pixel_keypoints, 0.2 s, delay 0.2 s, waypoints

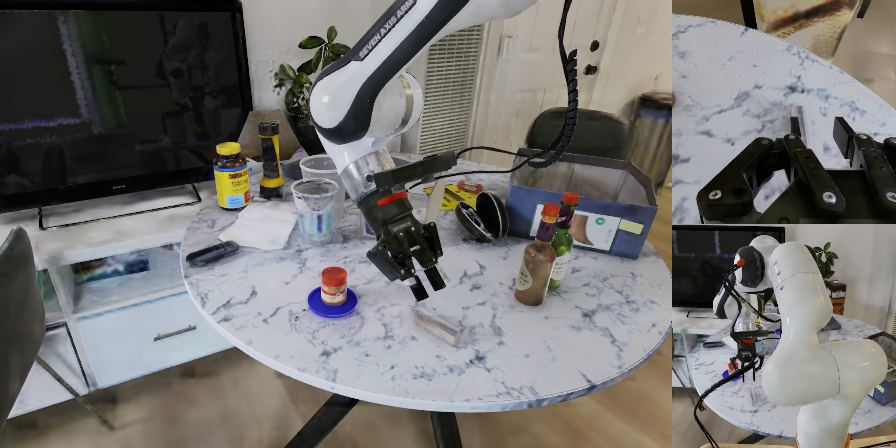R 141 96 638, 45 88 -17, -77 28 -58, 37. Camera 460, 1 -89 -46

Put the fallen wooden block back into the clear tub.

R555493513604583519579606515
